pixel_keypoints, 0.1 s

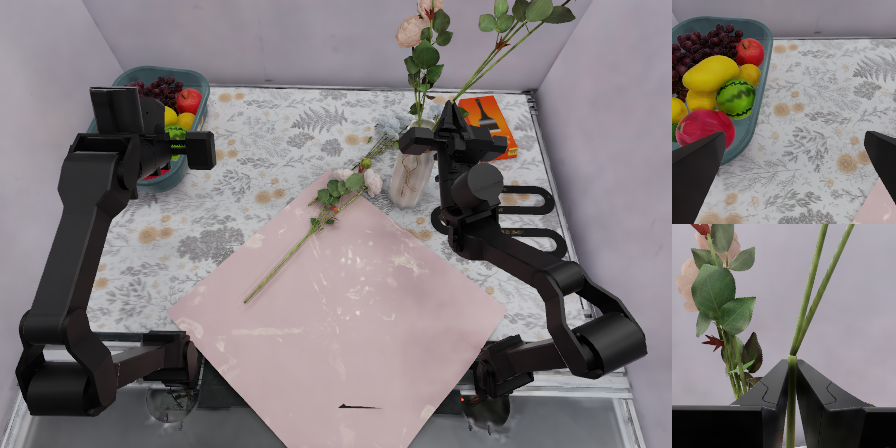R 206 -211 718, -1 -98 21, 97 4 25, 3. L -296 -148 721, 0 -36 93, 100 2 1, 86. Camera 845, 1 -46 -89

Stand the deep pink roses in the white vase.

R614429521605337522614338520 L309399500368380500310378500
